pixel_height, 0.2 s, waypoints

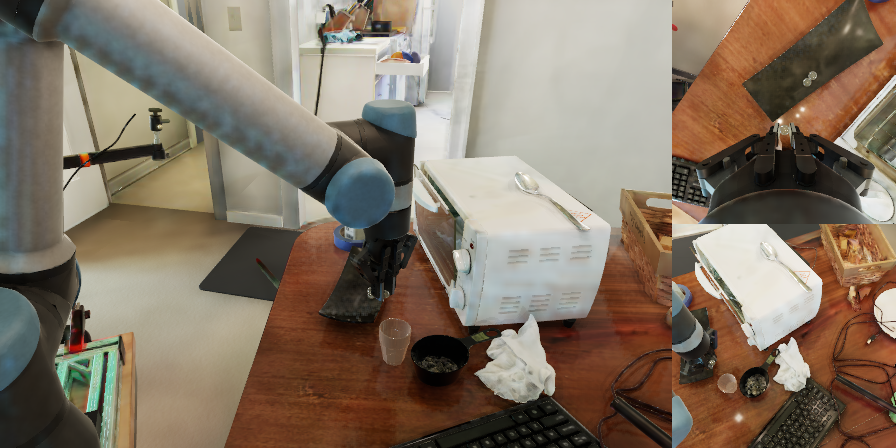R 76 441 639, 1 100 0, 78 0 63, 16. Camera 542, 0 45 89, 100 1 0

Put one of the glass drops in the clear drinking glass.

R394307099501518500484
